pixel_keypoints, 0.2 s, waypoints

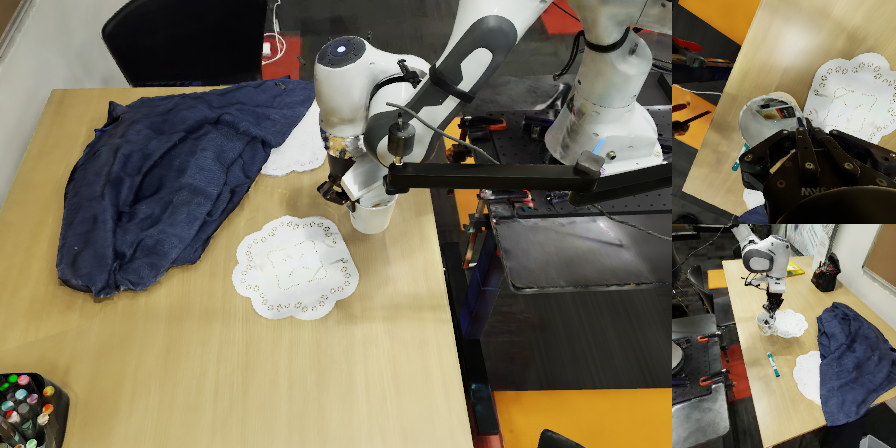R 32 -37 1100, 7 59 80, -83 48 -28, 6. Camera 951, 0 -63 -78

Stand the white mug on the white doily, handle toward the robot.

R491396509503459506492464510
